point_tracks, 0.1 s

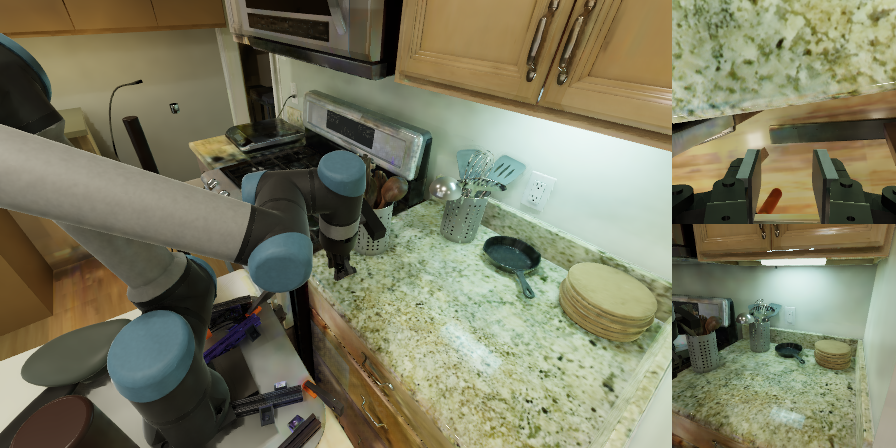R 0 100 701, -4 64 77, 41 71 -57, 28. Camera 664, 0 -80 -59
0: (338.3, 235.9, 0.609)
1: (331.7, 260.0, 0.715)
2: (340.3, 276.6, 0.688)

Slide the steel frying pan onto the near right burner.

0: (323.9, 201.7, 0.629)
1: (316.7, 225.2, 0.740)
2: (324.1, 244.7, 0.710)
